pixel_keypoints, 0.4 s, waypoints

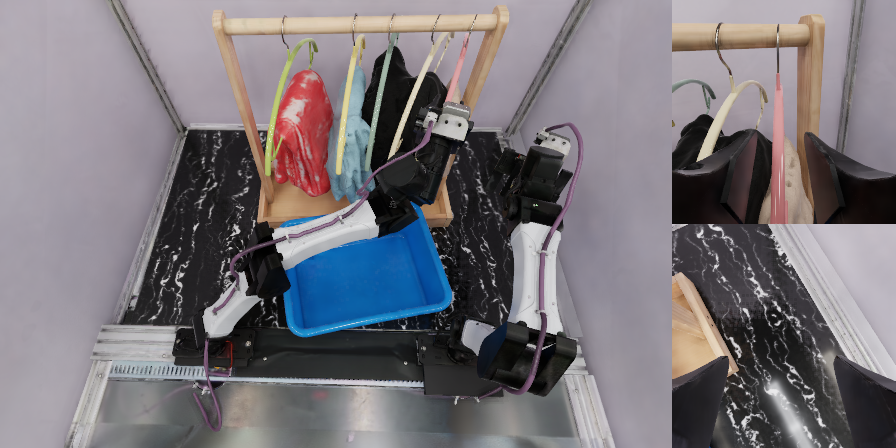R 425 -88 854, 42 -40 81, 87 42 -25, 88. L 210 -225 683, 32 -95 2, 94 31 -17, 41. Camera 972, -1 -50 -87

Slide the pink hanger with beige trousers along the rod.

R680472500 L591410555624329554596319553
